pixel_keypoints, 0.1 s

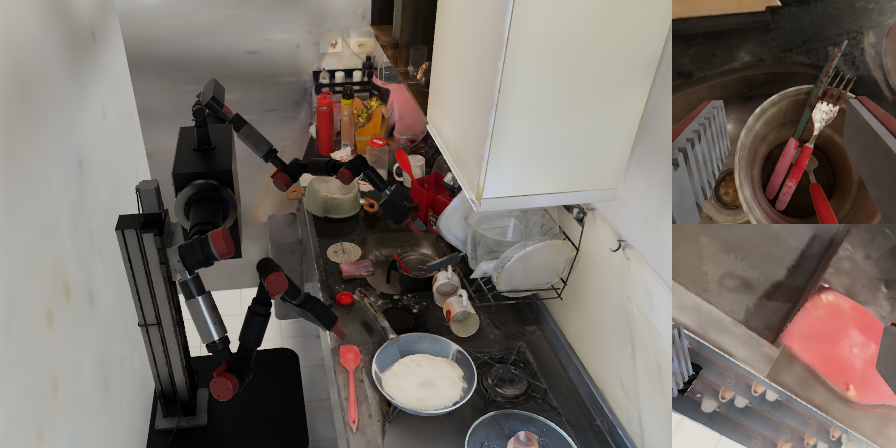R -9 291 1610, 55 63 55, 61 16 -78, 70. L 273 18 1907, 67 73 10, -30 39 -87, 45. Camera 1226, 0 -83 -56

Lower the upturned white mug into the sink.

R472623500487652500507667500 L551449509574494508578482512
